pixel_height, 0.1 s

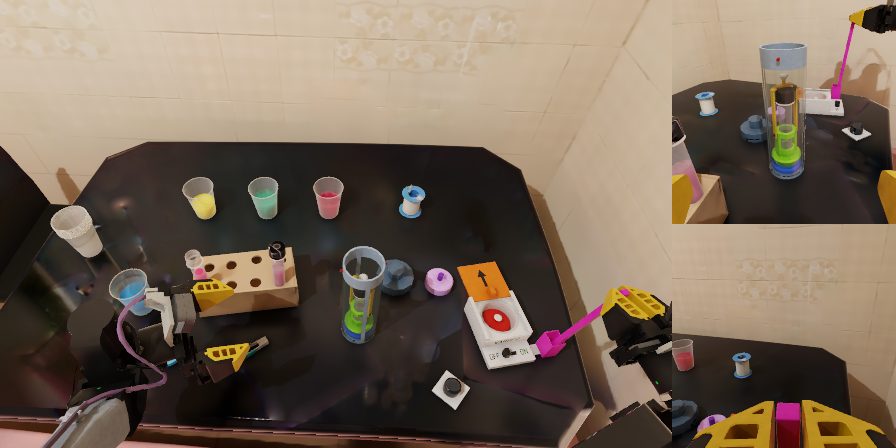R 408 534 313, -22 -7 97, 97 -1 22, 10. L -157 597 307, 93 2 37, 37 1 -93, 93. Camera 788, 0 77 64, 100 0 0

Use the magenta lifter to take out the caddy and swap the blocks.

R625295259499501501490 L234319191500500500501
